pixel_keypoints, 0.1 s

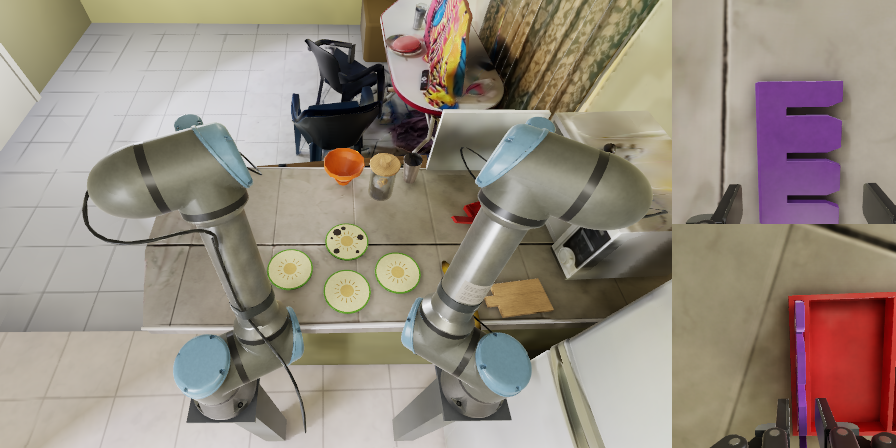R 532 -80 1205, 2 55 83, -94 29 -18, 21. L -400 -83 1225, -2 57 82, 100 -6 6, 79. Camera 997, 1 -57 -82

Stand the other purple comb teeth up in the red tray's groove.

R676420487667456488658460489 L372427500397462500364464500
